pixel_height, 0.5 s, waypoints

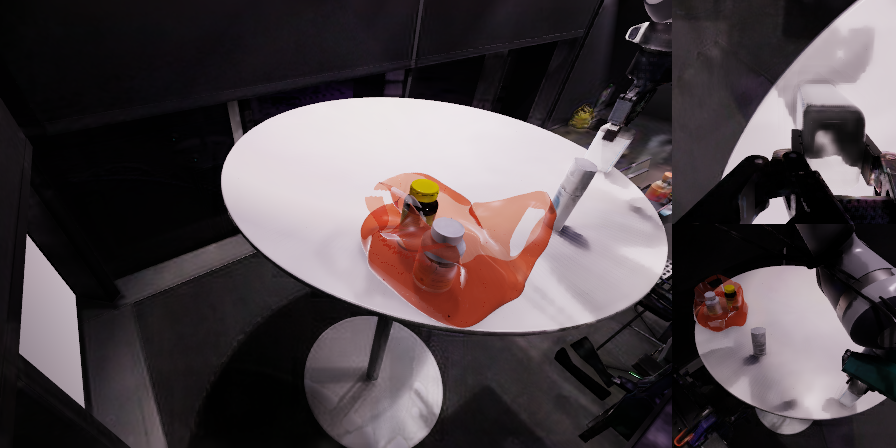R 621 268 678, 0 100 0, -80 0 -60, 41. Camera 350, 2 63 78, 100 -4 0

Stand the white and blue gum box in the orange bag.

R637093176500514500460
